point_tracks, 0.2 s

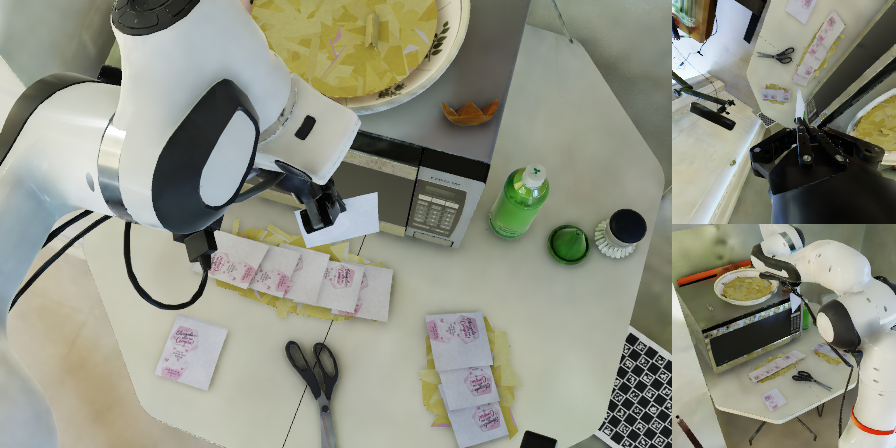R -3 -21 807, 33 38 86, -21 -86 46, 2. Camera 1218, -2 -34 -94
0: (289.0, 151.5, 0.704)
1: (335.1, 213.1, 0.802)
2: (330.8, 195.6, 0.812)

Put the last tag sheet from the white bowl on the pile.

0: (260.0, 171.0, 0.718)
1: (311.0, 232.8, 0.813)
2: (308.5, 216.4, 0.823)
